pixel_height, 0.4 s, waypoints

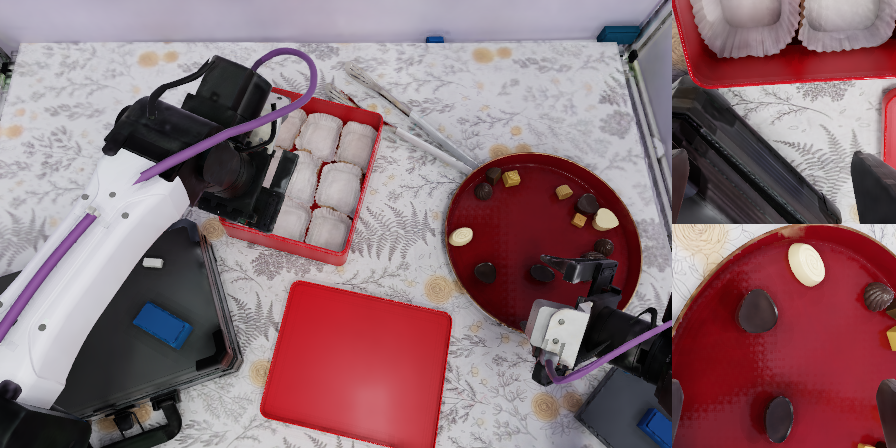R 259 621 133, -64 57 52, 20 -53 83, 88. L -122 614 245, 8 95 29, 94 2 -35, 71. Camera 755, 1 94 34, 100 -1 0

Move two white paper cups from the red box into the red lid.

R537295134 L259195101507492495500
